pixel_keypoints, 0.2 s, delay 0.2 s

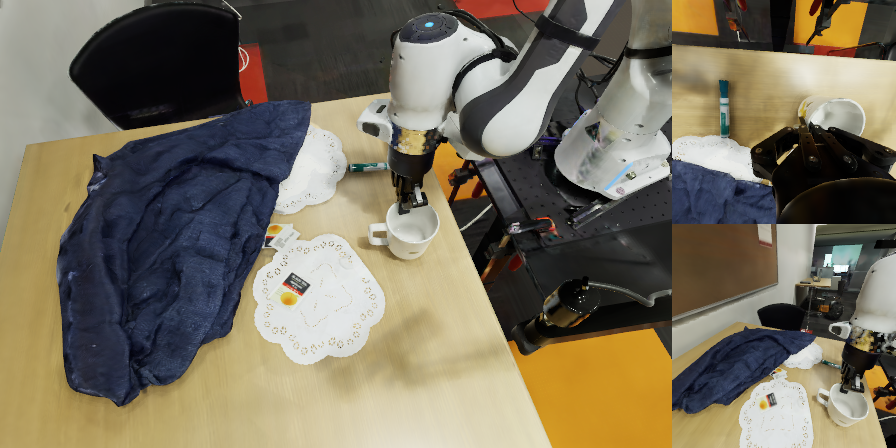R 127 -33 784, 4 61 79, 24 76 -60, 6. Camera 731, 0 -53 -85

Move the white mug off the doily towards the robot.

R575412517566474512569486517
